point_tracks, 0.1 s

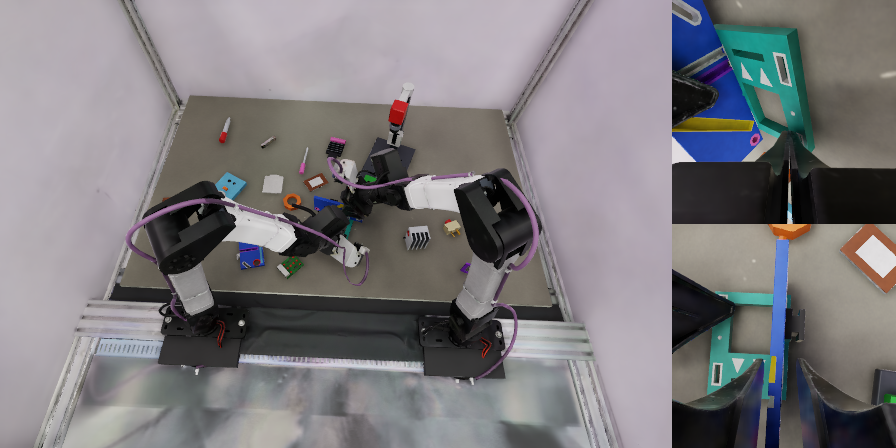R 22 -44 962, -79 12 60, 25 -83 49, 27. L -39 9 966, 29 -8 96, -40 90 19, 0. Camera 869, 2 -49 -87
0: (382.0, 201.2, 0.890)
1: (342.0, 215.0, 0.951)
2: (346.1, 201.2, 0.973)
10: (306.1, 231.3, 0.852)
11: (320.6, 230.4, 0.968)
12: (323.4, 223.9, 0.964)

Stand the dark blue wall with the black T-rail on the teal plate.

0: (381.7, 200.7, 0.888)
1: (341.7, 214.4, 0.950)
2: (345.9, 200.6, 0.972)
10: (305.3, 232.7, 0.854)
11: (319.2, 232.5, 0.971)
12: (322.1, 226.1, 0.968)
